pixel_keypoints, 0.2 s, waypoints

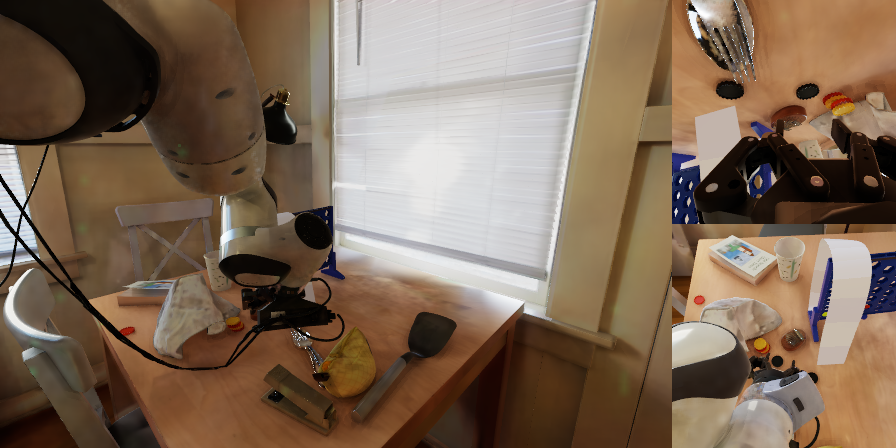R -168 199 776, -39 55 74, -90 -4 -44, 57. Camera 434, 0 -97 -23

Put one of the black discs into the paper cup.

R438603503440628504411637506
